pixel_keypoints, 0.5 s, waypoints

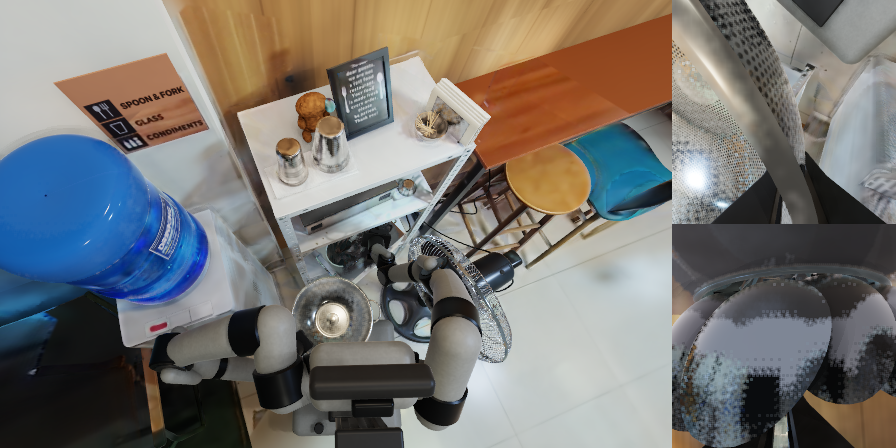R 149 7 1302, 5 -63 77, -99 -11 -3, 7. L -113 393 1160, 18 0 98, -74 65 14, 11. Camera 680, 1 -36 -93

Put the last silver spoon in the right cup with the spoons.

R540535500544503501533502500 L456690500465674499469668501
